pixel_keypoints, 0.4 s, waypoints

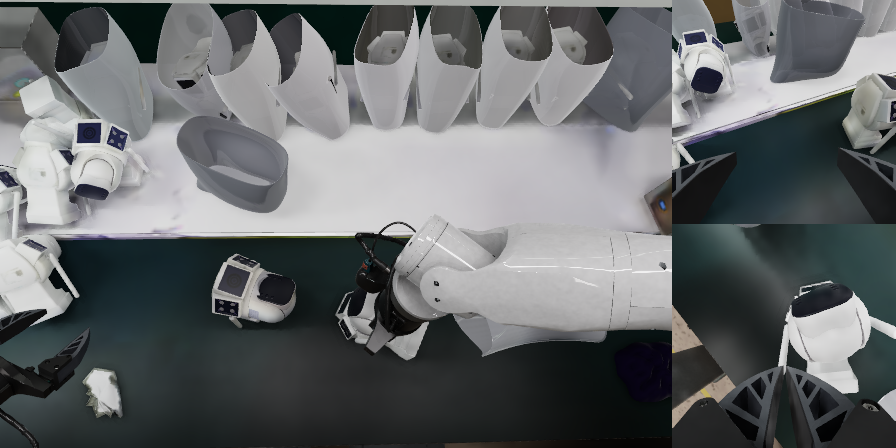R 78 170 651, -20 48 86, 60 -63 49, 3. L -424 157 618, 29 -45 84, 93 34 -14, 90. Camera 856, 1 -41 -91

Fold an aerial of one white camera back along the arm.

R516643516524668528529652518
